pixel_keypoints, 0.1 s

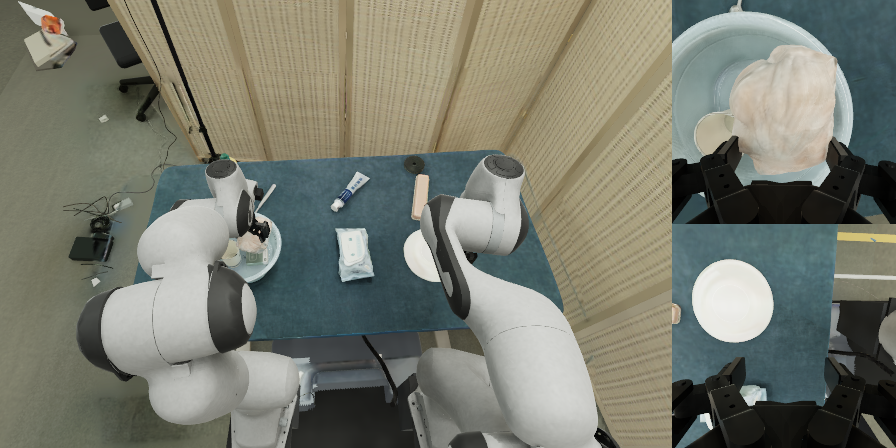R 303 64 933, 1 51 86, 7 86 -51, 70. L -264 38 1113, -1 51 86, 98 17 -9, 73. Camera 1141, 0 -51 -86

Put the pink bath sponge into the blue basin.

R632501500613516498622559502 L409499523425531522409526520
